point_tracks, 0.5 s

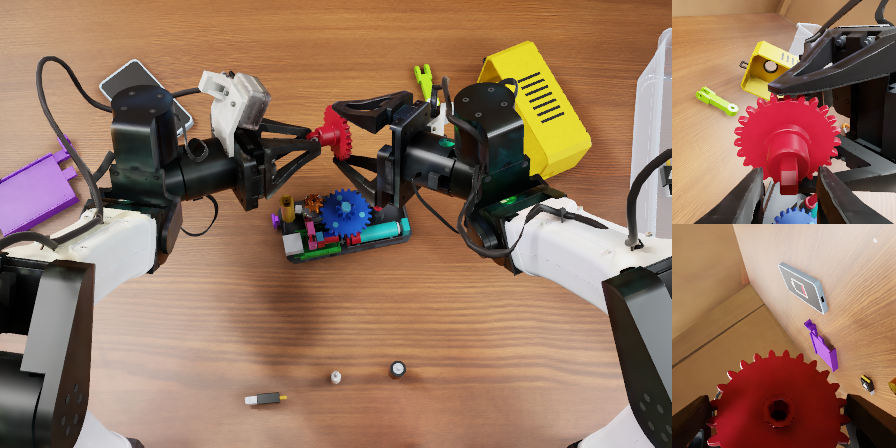R 8 -99 839, -84 -31 45, 2 80 60, 63. L -34 -90 831, 89 -27 36, 45 61 -65, 24. Camera 906, 1 -31 -95
0: (440.3, 164.5, 0.785)
1: (342.6, 101.3, 0.814)
2: (343.7, 166.4, 0.864)
10: (200.9, 169.8, 0.788)
11: (313.6, 153.5, 0.817)
12: (296.9, 132.2, 0.845)

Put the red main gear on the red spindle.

0: (440.3, 164.5, 0.785)
1: (343.1, 118.2, 0.827)
2: (343.6, 150.5, 0.851)
10: (201.0, 169.3, 0.789)
11: (309.1, 146.8, 0.824)
12: (301.5, 137.0, 0.837)
